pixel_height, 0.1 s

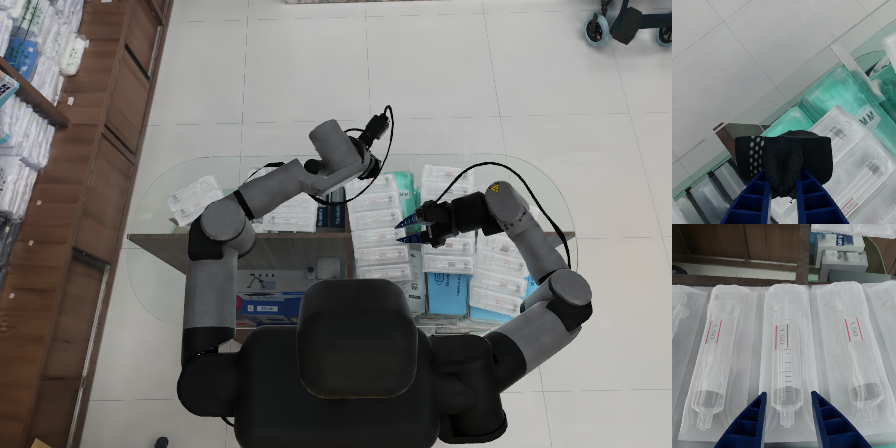R 161 1161 355, -80 59 -8, -10 -1 99, 29. L 64 1062 521, 26 89 38, 82 1 -58, 14. Camera 1178, -1 95 31, 100 1 0

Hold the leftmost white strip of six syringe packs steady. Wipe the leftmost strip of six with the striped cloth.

R401234017500500500491 L365162114500500500486
